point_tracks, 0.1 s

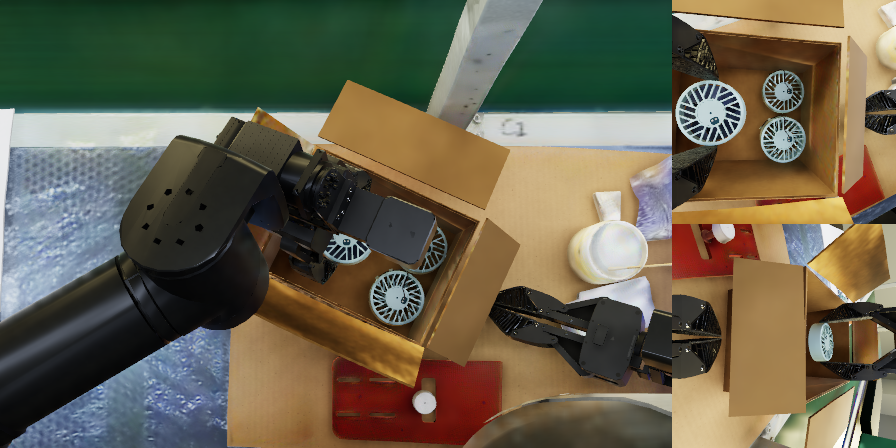R 179 93 827, -83 -24 50, 37 -92 17, 0. L 10 12 793, 26 23 94, -42 90 -11, 65. Camera 891, -2 -14 -99
0: (595.6, 337.5, 0.767)
1: (487.7, 312.5, 0.826)
2: (493.4, 296.4, 0.829)
10: (314.6, 207.3, 0.680)
11: (329.4, 269.5, 0.788)
12: (361.4, 200.7, 0.797)

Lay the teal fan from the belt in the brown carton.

0: (595.6, 337.4, 0.767)
1: (487.7, 312.5, 0.826)
2: (493.4, 296.3, 0.829)
10: (322.6, 218.4, 0.722)
11: (338.9, 271.2, 0.830)
12: (363.8, 217.2, 0.838)
